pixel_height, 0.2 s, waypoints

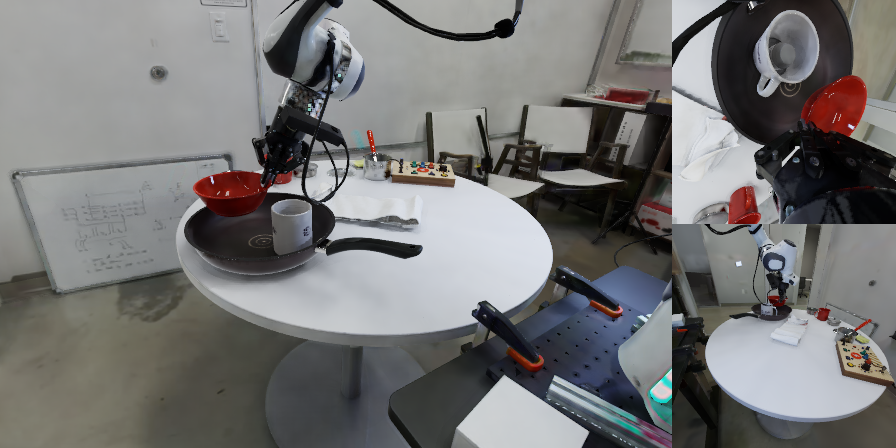R -149 282 752, -41 90 -15, -79 -43 -43, 4. Camera 402, 1 45 89, 100 -2 0

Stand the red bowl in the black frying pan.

R267195089500490501497
